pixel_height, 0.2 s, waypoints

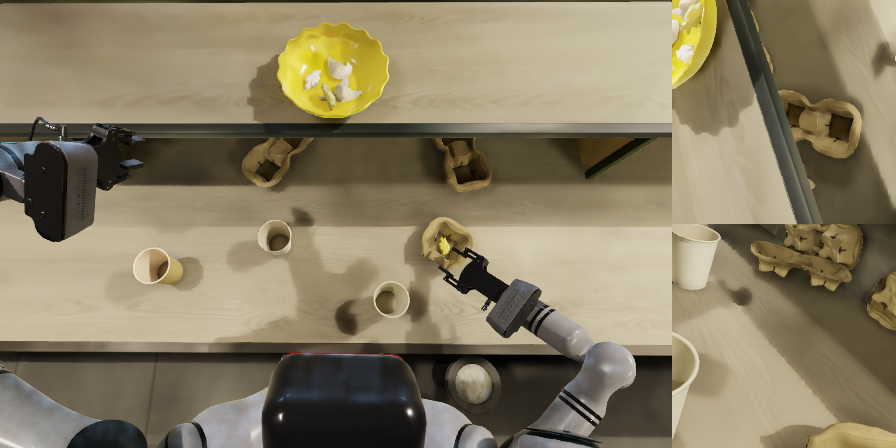R 251 784 150, -54 57 62, 56 -30 77, 46. L -308 482 258, 22 81 55, -31 59 -75, 31. Camera 858, -1 96 29, 100 1 0

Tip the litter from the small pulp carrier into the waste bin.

R439257061503497500501 L133153375500500500501
